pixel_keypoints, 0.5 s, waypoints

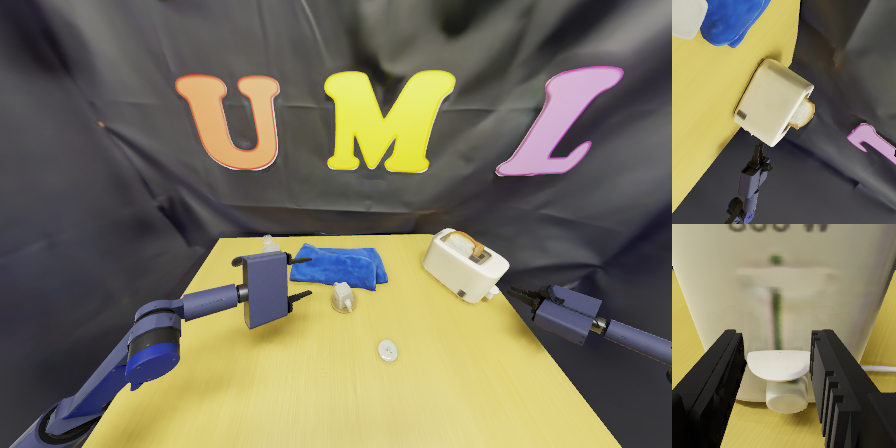R 553 208 582, -52 -23 83, 83 -35 43, 23. L -77 137 491, 77 -5 64, 0 -100 -7, 82. Base. Camera 650, 0 -78 -63

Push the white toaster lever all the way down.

R778650384697622378710595429 L424596500470548500471608501 B500500500
